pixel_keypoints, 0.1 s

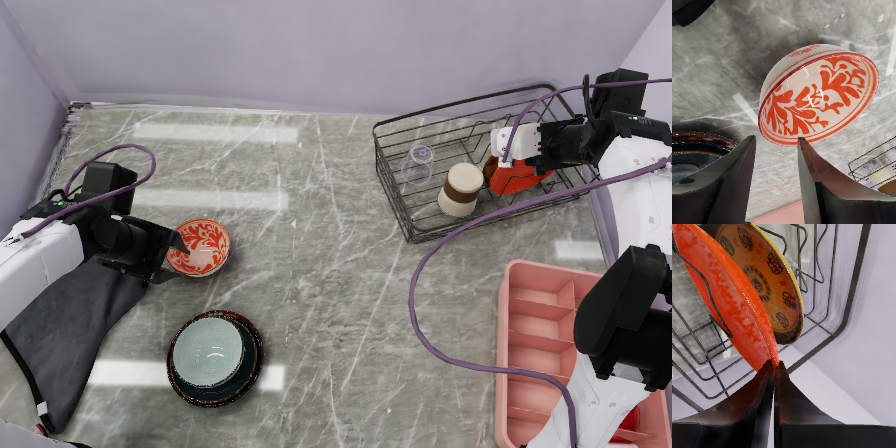R 366 -141 838, -24 -14 96, -13 -98 -17, 4. L -271 63 810, 9 21 97, 33 -93 17, 36. Camera 827, 2 -49 -87

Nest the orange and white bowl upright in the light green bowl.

R768364474716371477715355477 L315550525353545521340591520
